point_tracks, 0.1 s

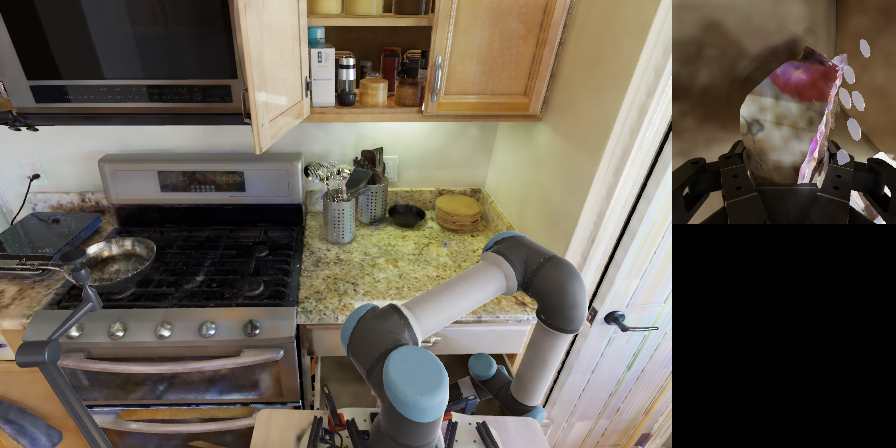R 266 601 1251, -88 43 20, -26 -8 -96, 56. Camera 820, 0 -86 -52
0: (452.7, 396.6, 1.227)
1: (418.6, 405.0, 1.288)
2: (417.3, 413.9, 1.214)

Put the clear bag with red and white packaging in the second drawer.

0: (452.4, 397.0, 1.229)
1: (418.6, 404.0, 1.301)
2: (416.8, 415.8, 1.205)
